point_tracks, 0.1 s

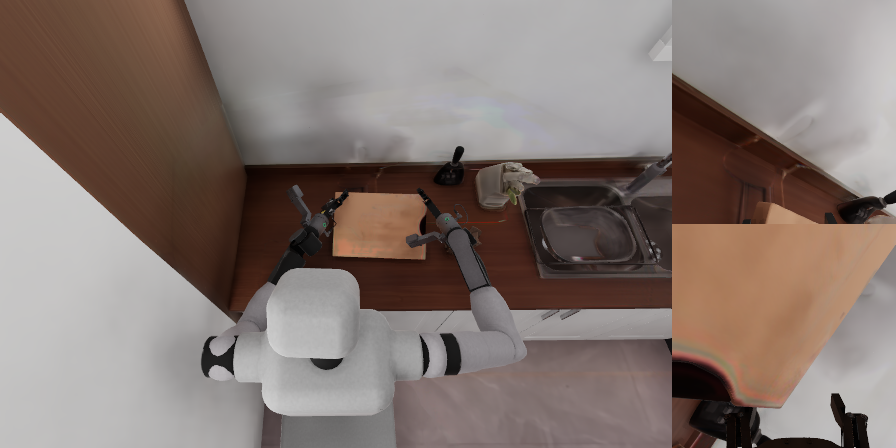R 321 -97 1332, -24 -61 76, -57 -54 -62, 70. L 9 -99 1343, 42 -60 68, 65 -32 -69, 70. Camera 1255, -2 -49 -87
0: (439.5, 217.1, 1.242)
1: (429.6, 204.6, 1.360)
2: (419.1, 190.0, 1.304)
10: (324.0, 216.0, 1.262)
11: (346.9, 192.2, 1.312)
12: (330.6, 201.3, 1.374)

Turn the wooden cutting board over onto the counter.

0: (436.0, 205.5, 1.233)
1: (425.0, 190.1, 1.345)
2: (415.3, 176.7, 1.281)
10: (329.7, 205.6, 1.248)
11: (353.6, 180.4, 1.285)
12: (337.6, 188.3, 1.353)
